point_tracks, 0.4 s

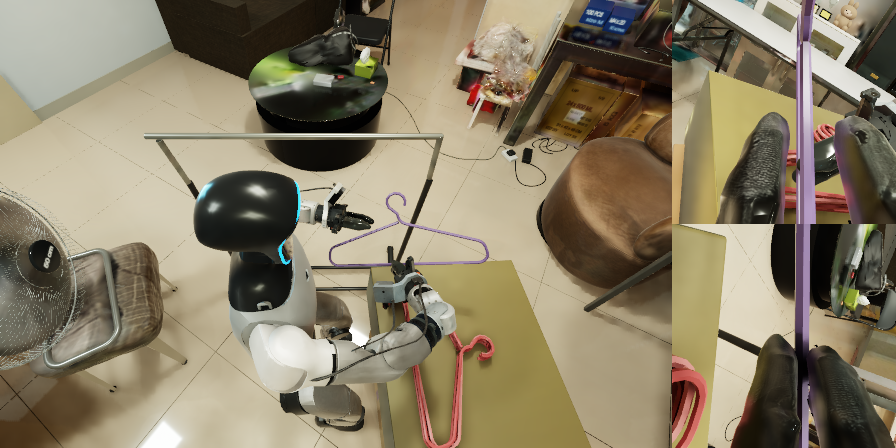R 153 108 833, -23 -36 90, -20 -89 -41, 6. L 79 0 814, 96 20 -19, -26 41 -87, 21. Camera 1584, 0 -58 -81
0: (416.4, 291.6, 0.725)
1: (395.9, 270.1, 0.839)
2: (394.7, 261.7, 0.828)
10: (322.2, 214.3, 0.836)
11: (366.0, 227.2, 0.796)
12: (368.9, 220.5, 0.832)

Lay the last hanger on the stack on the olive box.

0: (418.9, 302.0, 0.710)
1: (400.8, 278.8, 0.825)
2: (401.9, 271.9, 0.819)
10: (320.2, 210.4, 0.840)
11: (363.6, 222.9, 0.798)
12: (366.7, 216.2, 0.835)
